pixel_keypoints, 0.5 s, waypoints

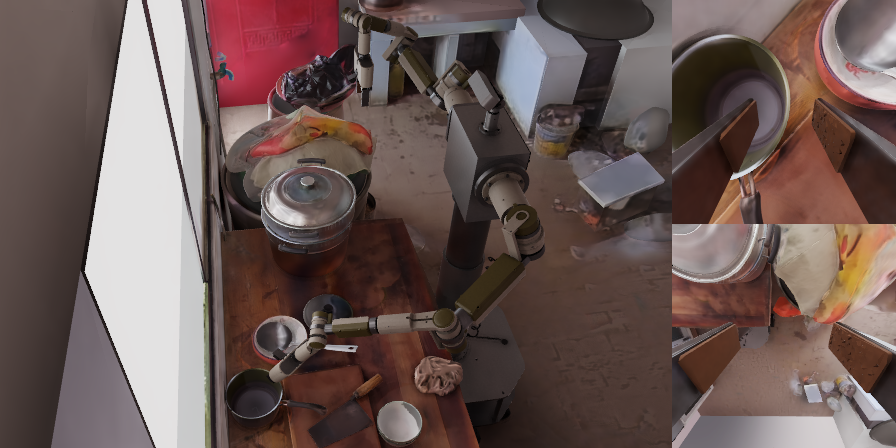R 100 -479 2453, 0 72 70, -17 -69 71, 84. L -191 478 2105, -46 46 76, 60 -46 65, 49. Camera 1932, 0 -72 -70

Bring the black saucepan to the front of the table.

R527268500 L454706510443716506434729514
